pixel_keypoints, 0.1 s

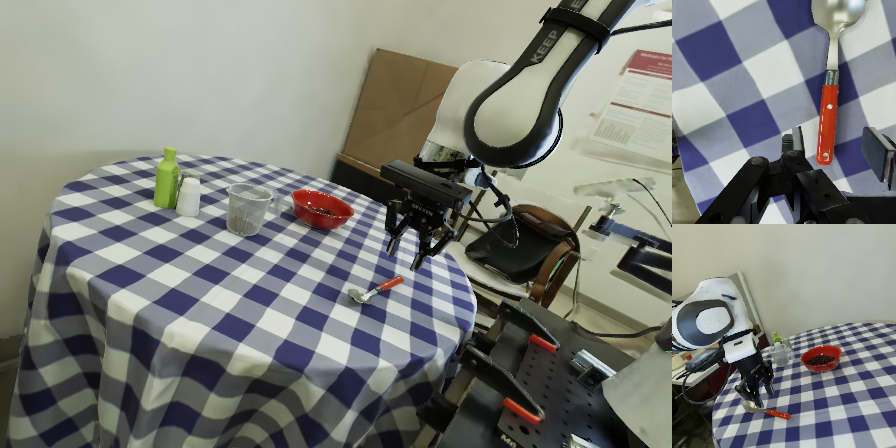R 127 65 617, -30 89 35, -73 -45 51, 44. Camera 314, 30 -88 -36

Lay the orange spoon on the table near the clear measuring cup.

R590467506579567505549539510
